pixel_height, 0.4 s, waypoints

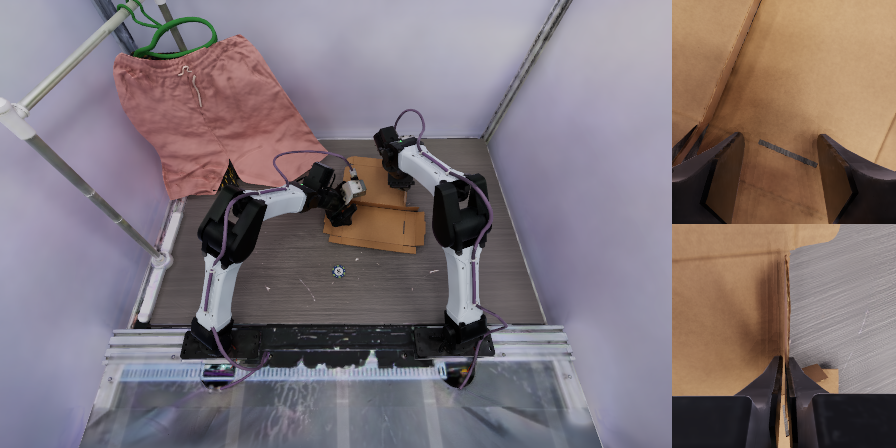R 215 785 585, 39 82 41, 92 -32 -24, 1. L 28 834 511, 74 66 17, 25 -2 -97, 55. Camera 855, -1 87 49, 100 1 0

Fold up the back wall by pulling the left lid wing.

R402185073502495508499 L351217014502503497499
